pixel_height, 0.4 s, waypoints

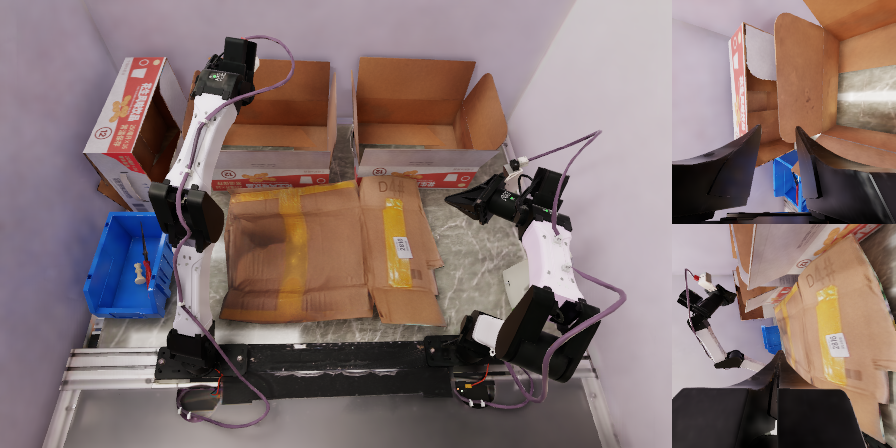R 290 723 498, -66 36 65, 38 92 -13, 0. L -284 653 713, -55 53 65, 69 72 -1, 48. Camera 943, 3 86 50, 100 -4 0

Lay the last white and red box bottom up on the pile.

R451198224502497505500 L174094306496495519500
